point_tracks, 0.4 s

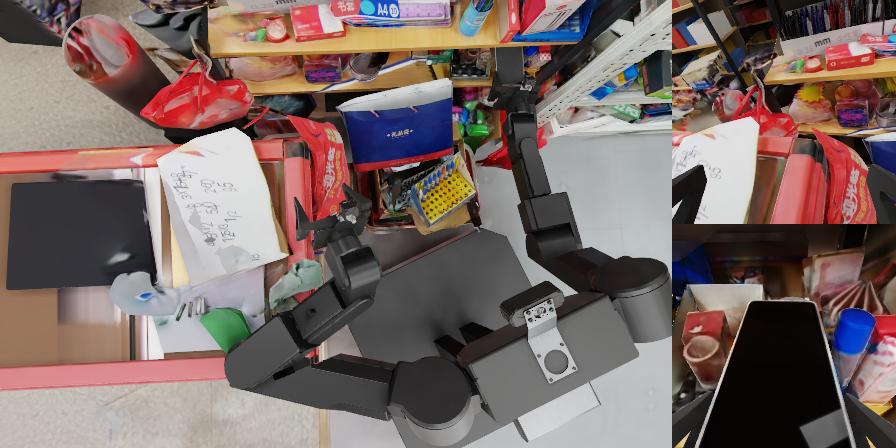R 474 -404 1364, -3 -93 36, 100 -2 3, 79. L -28 -53 966, -40 -83 39, 90 -28 32, 99. Camera 1654, 0 -8 -100
0: (517.4, 113.2, 1.321)
1: (492.5, 75.6, 1.362)
2: (528.3, 75.3, 1.365)
10: (347.0, 249.0, 0.919)
11: (349.2, 188.1, 0.986)
12: (292.7, 204.6, 0.947)

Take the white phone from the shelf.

0: (525.1, 121.5, 1.284)
1: (507.1, 81.8, 1.323)
2: (528.7, 81.6, 1.325)
